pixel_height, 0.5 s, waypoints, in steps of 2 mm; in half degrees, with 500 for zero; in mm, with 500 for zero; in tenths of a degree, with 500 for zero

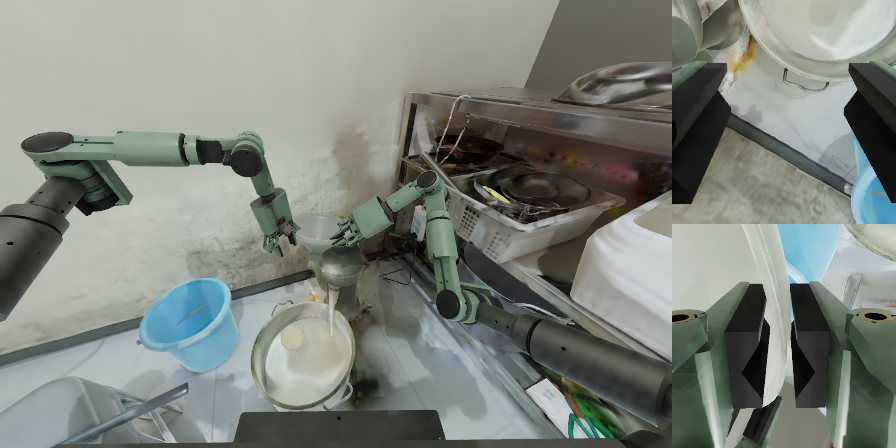R -7 467 558, -75 66 6, 36 48 -80, 8. L -164 459 516, 7 99 11, -63 13 -77, 46. Base. Camera 1129, -1 58 81, 100 2 0

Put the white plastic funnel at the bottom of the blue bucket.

R337240331500500500492 L291224368517500484501 B500500500
